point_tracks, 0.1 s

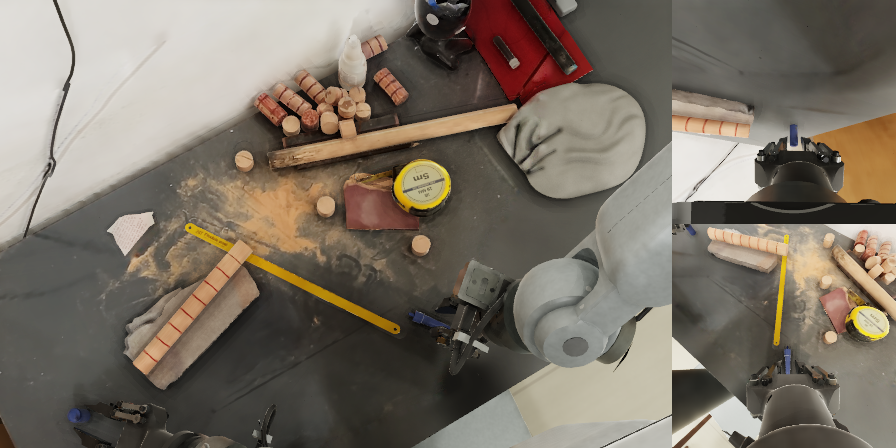R 127 122 1077, -29 15 95, 36 -90 25, 27. L -303 236 1037, -79 -14 60, -34 91 -23, 29. Camera 1098, 0 -24 -97
0: (479.8, 316.5, 0.964)
1: (430.9, 338.7, 1.071)
2: (443.3, 303.8, 1.083)
10: (150.7, 449.5, 0.964)
11: (77.4, 439.1, 1.031)
12: (93.8, 400.3, 1.042)

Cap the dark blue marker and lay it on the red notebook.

0: (477.4, 317.5, 0.969)
1: (429.0, 339.7, 1.076)
2: (441.3, 304.8, 1.088)
10: (146.0, 447.5, 0.968)
11: (73.0, 437.6, 1.035)
12: (89.7, 398.1, 1.046)
